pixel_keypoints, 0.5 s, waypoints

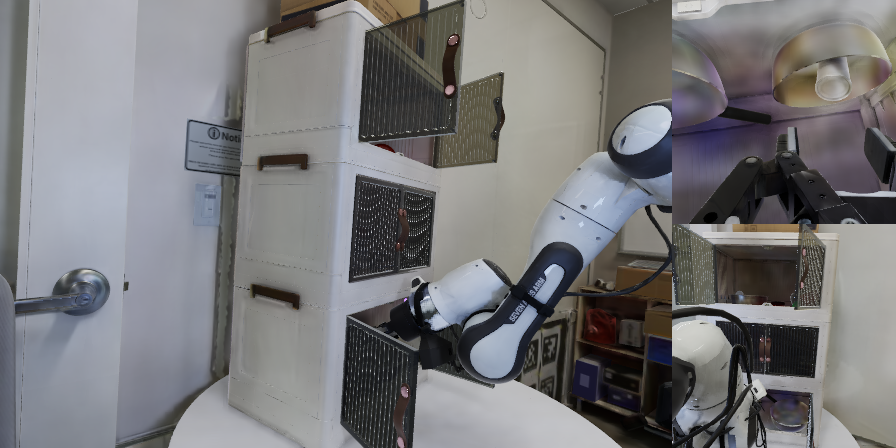R 47 272 816, -74 54 40, -56 -17 -81, 52. Camera 440, 6 -100 -2

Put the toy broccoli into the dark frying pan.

R609559435584617447560620443
